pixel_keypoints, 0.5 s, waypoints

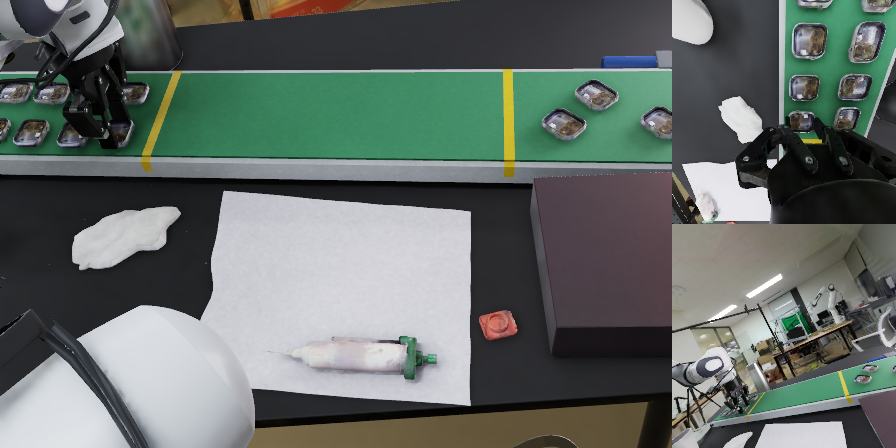R -286 -123 1040, 10 64 76, 12 -77 63, 46. Camera 748, -11 -64 -76

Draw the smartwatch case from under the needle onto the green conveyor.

R247248501277369513282348489
